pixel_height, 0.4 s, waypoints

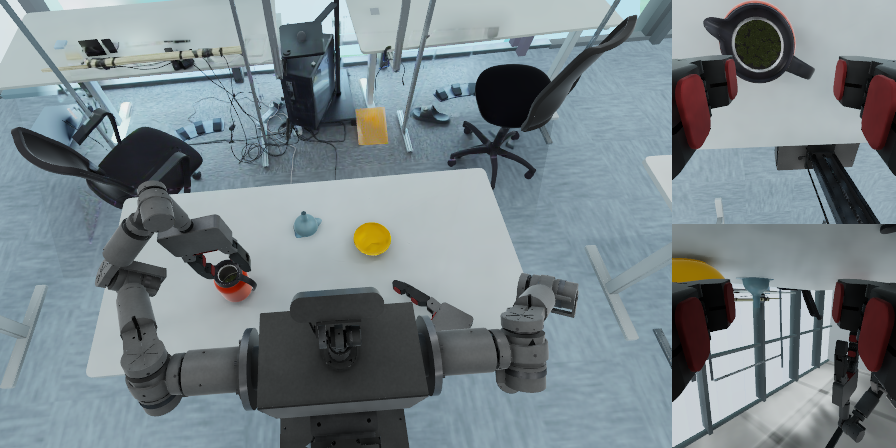R 159 1323 464, -80 19 57, -58 0 -82, 106. L -382 1165 519, 14 99 0, 99 -14 9, 106. Camera 1395, -2 86 51, 100 2 0

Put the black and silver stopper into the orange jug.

R402325070498469499500 L228269230500500500499
